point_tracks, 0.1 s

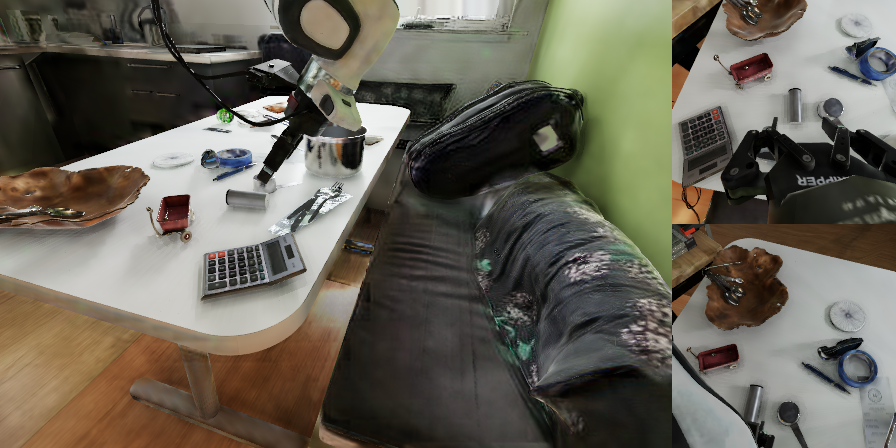R -130 -101 630, -59 66 47, 12 -50 86, 78. Camera 318, 3 -86 -51
0: (302.4, 121.7, 0.574)
1: (260.4, 181.5, 0.588)
2: (275.8, 163.0, 0.672)

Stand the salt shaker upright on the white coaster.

0: (295.6, 126.8, 0.580)
1: (255.1, 184.7, 0.599)
2: (269.7, 167.8, 0.674)
